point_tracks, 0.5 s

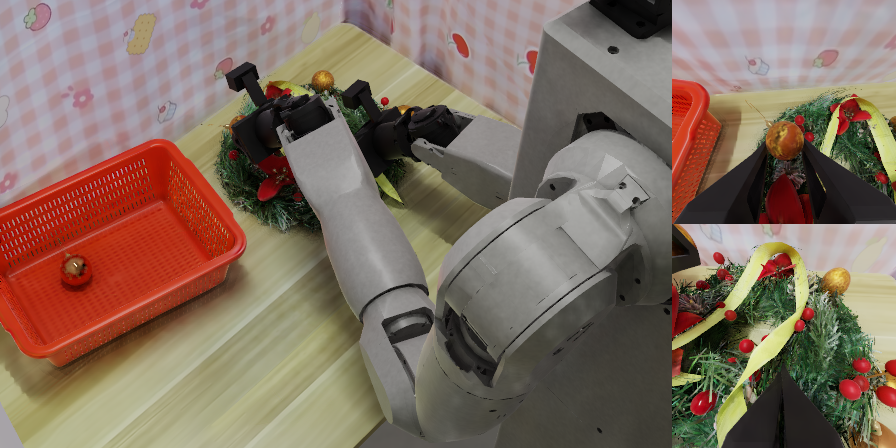R 28 -125 1724, -58 3 82, 63 -61 47, 0. L -141 -143 1674, -50 0 87, 73 -54 42, 39. Base. Camera 1338, 0 -61 -79
0: (399.2, 139.7, 1.626)
1: (349.2, 150.5, 1.719)
2: (356.9, 143.3, 1.728)
10: (280.7, 127.3, 1.570)
11: (260.6, 124.1, 1.686)
12: (232.1, 142.6, 1.662)
base: (0.000, 0.000, 0.000)

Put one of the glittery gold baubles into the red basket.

0: (399.4, 141.2, 1.627)
1: (350.5, 153.3, 1.722)
2: (358.2, 146.2, 1.731)
10: (283.4, 148.6, 1.484)
11: (253.6, 129.8, 1.589)
12: (230.6, 144.2, 1.572)
